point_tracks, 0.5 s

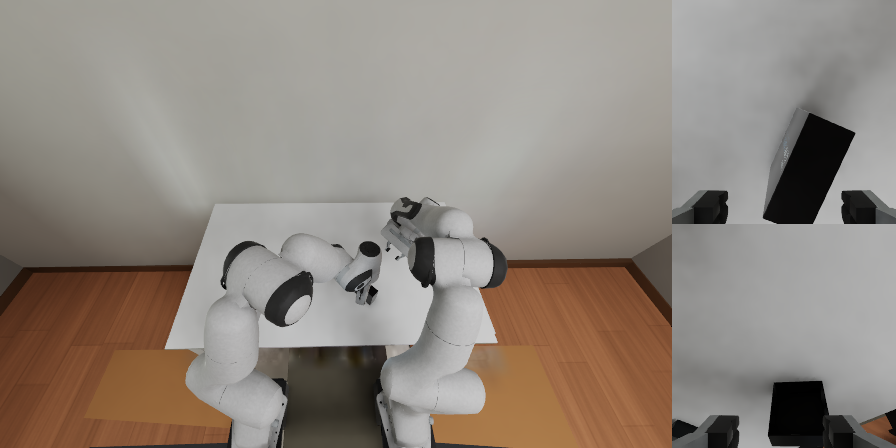R 251 130 1183, -48 78 41, 65 63 -43, 45. L 125 256 1102, 5 62 78, 33 -75 57, 63. Camera 1154, 2 -62 -78
0: (408.9, 232.7, 1.134)
1: (387.5, 248.6, 1.197)
2: (398.4, 258.6, 1.169)
10: (367.7, 272.3, 1.008)
11: (369.0, 277.5, 1.126)
12: (363.6, 295.3, 1.078)

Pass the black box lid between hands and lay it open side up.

0: (413.1, 230.7, 1.159)
1: (390.8, 245.8, 1.217)
2: (401.0, 255.9, 1.187)
10: (371.5, 268.4, 1.020)
11: (373.6, 275.5, 1.135)
12: (362.2, 290.1, 1.093)
